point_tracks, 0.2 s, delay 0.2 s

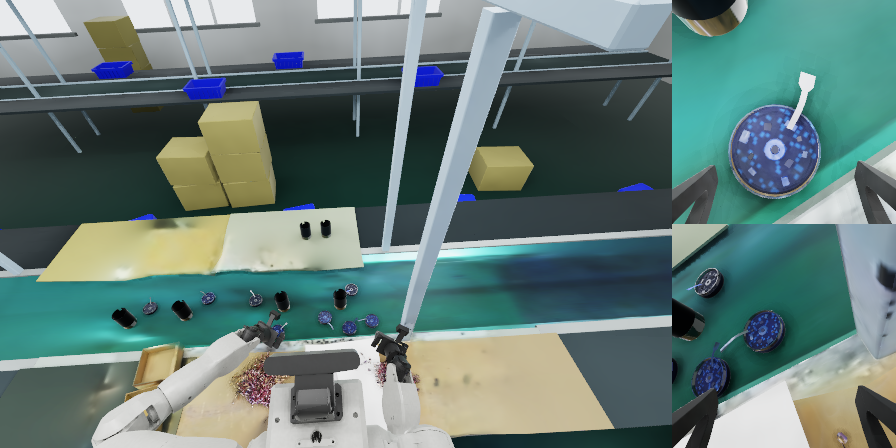R 211 472 1191, -2 -12 99, 88 46 7, 89. L -276 498 1306, 28 29 92, 87 33 -37, 89. Camera 1291, -4 -70 -71
0: (393.2, 354.5, 1.072)
1: (375.5, 332.2, 1.187)
2: (398.3, 343.6, 1.196)
10: (261.5, 335.3, 1.196)
11: (284.9, 339.4, 1.285)
12: (265.9, 327.9, 1.326)

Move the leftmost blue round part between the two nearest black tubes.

10: (262.3, 333.6, 1.212)
11: (285.5, 337.2, 1.302)
12: (266.8, 325.9, 1.342)
